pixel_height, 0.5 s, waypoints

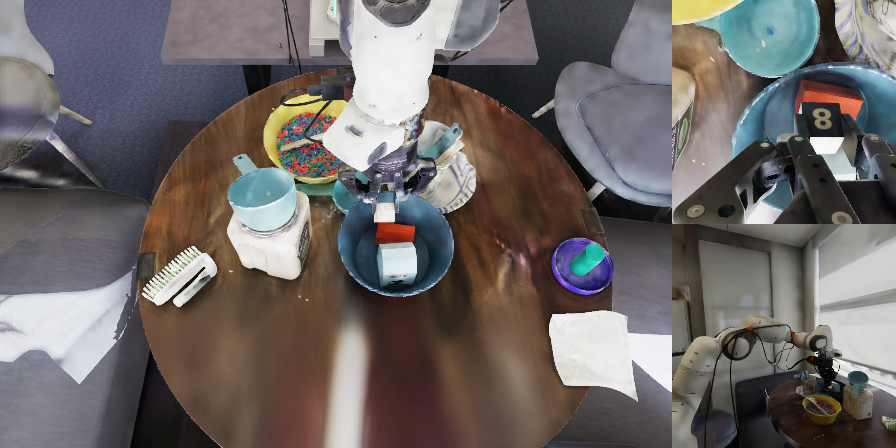R 72 701 385, 4 99 -13, 100 -3 4, 29. Camera 798, 0 89 45, 100 0 0

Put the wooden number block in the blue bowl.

R385216079499504504471
